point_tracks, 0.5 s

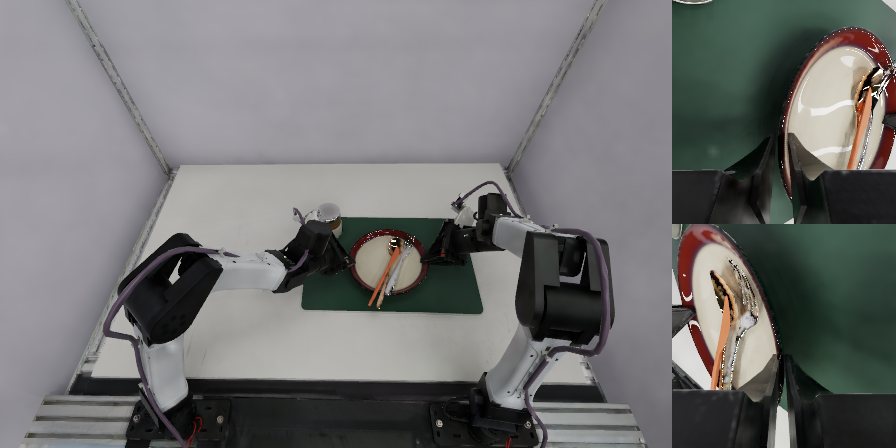R 230 86 870, -58 14 80, 76 44 47, 8. L 32 92 884, 50 -15 85, 73 -45 -51, 9. Camera 796, -2 -62 -78
0: (468.7, 254.7, 0.773)
1: (423.2, 255.5, 0.863)
2: (430.1, 259.8, 0.876)
10: (323.7, 272.1, 0.782)
11: (352.6, 257.2, 0.877)
12: (344.2, 261.7, 0.891)

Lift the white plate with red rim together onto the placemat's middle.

0: (472.3, 263.7, 0.795)
1: (426.9, 262.1, 0.883)
2: (431.4, 265.0, 0.894)
10: (327.9, 278.5, 0.795)
11: (356.1, 262.7, 0.889)
12: (350.5, 265.6, 0.900)
